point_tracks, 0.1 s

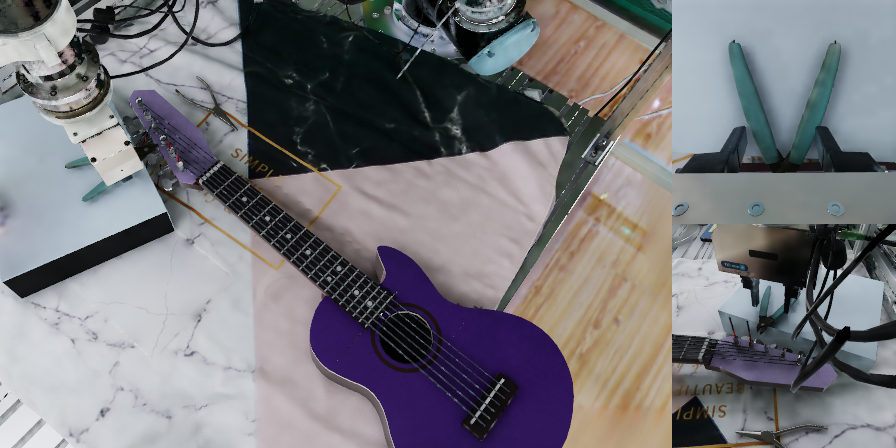R -305 -89 791, -1 44 90, -54 -76 36, 51. Camera 758, 6 -47 -88
0: (82.6, 105.7, 0.683)
1: (126.6, 178.4, 0.778)
2: (105.9, 141.7, 0.804)

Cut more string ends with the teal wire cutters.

0: (84.7, 109.0, 0.682)
1: (128.8, 181.0, 0.778)
2: (108.2, 144.5, 0.803)
